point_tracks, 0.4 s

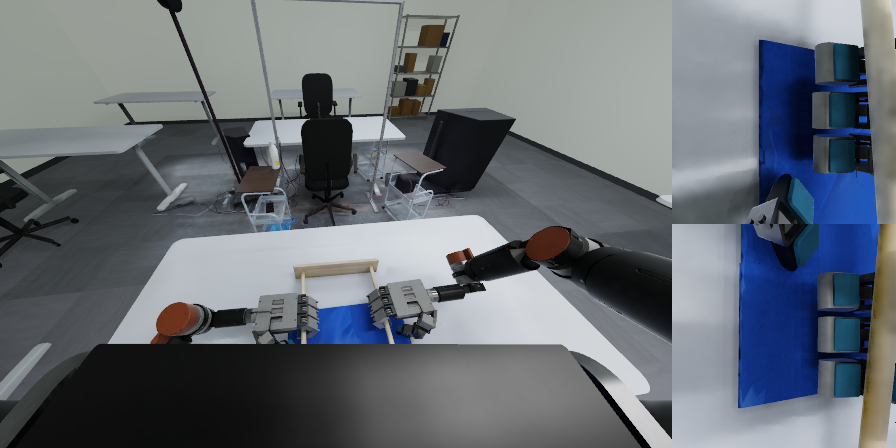R 184 348 632, -5 76 65, 89 32 -31, 13, tips -98 -72 131, -87 -92 122, -62 -109 119, -37 -125 116. L -121 371 605, 6 75 66, 79 -44 42, 12, tips -99 73 130, -85 93 120, -59 107 116, -33 121 110. Base. Head 0 43. Camera 707, 0 -72 -70
0: (400.5, 311.2, 0.554)
1: (386.1, 325.0, 0.637)
2: (395.6, 329.8, 0.627)
3: (-0.098, -0.072, 0.131)
4: (-0.087, -0.092, 0.122)
5: (-0.062, -0.109, 0.119)
6: (-0.037, -0.125, 0.116)
10: (290.2, 324.8, 0.525)
11: (302.7, 336.0, 0.612)
12: (294.0, 342.9, 0.598)
13: (-0.099, 0.073, 0.130)
14: (-0.085, 0.093, 0.120)
15: (-0.059, 0.107, 0.116)
16: (-0.033, 0.121, 0.110)
base: (0.000, 0.000, 0.000)
head: (-0.001, 0.751)

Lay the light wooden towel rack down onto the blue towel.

0: (400.4, 312.0, 0.556)
1: (386.0, 325.4, 0.640)
2: (395.4, 330.1, 0.630)
4: (-0.086, -0.092, 0.122)
5: (-0.062, -0.108, 0.118)
10: (290.6, 325.7, 0.526)
11: (302.6, 336.4, 0.613)
12: (294.0, 343.3, 0.599)
14: (-0.086, 0.093, 0.120)
15: (-0.058, 0.106, 0.115)
